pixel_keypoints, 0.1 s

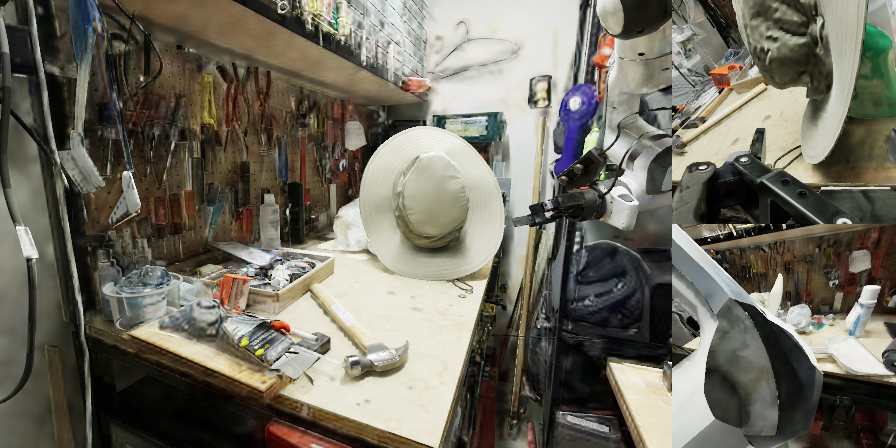R 415 -16 801, -98 19 2, 8 29 95, 88. Camera 268, -1 -98 -18

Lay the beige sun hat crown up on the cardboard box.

R732473517690473519671498516
